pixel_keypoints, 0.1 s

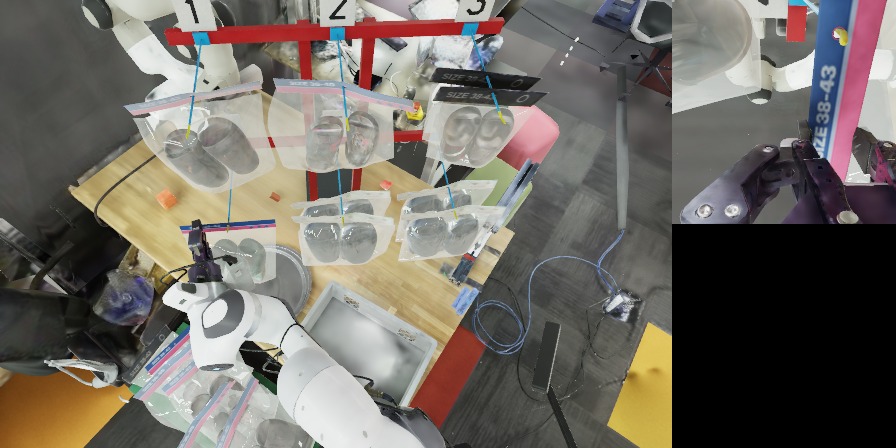R -333 13 1039, -26 -81 53, 2 54 84, 35. Camera 1439, 1 -50 -86

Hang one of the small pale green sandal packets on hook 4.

R369569500363503514365509486
